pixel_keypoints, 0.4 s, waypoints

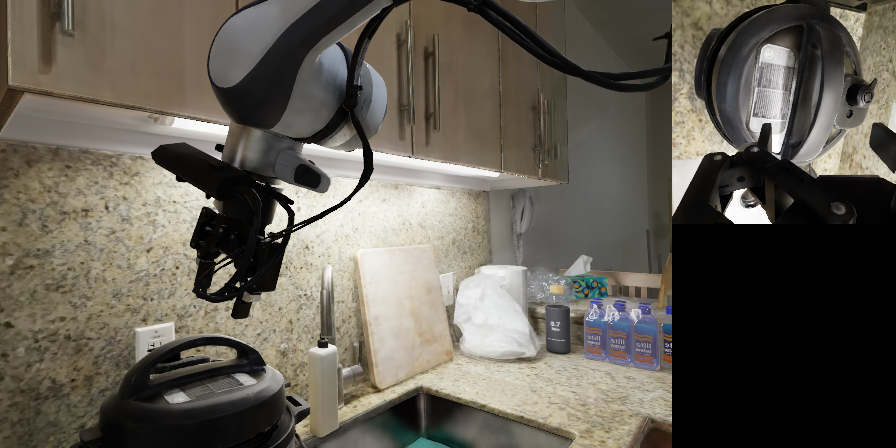R -146 96 521, -31 94 14, -72 -33 61, 78. Camera 439, -2 -100 1

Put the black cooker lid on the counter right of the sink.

R404492510390653504363595526
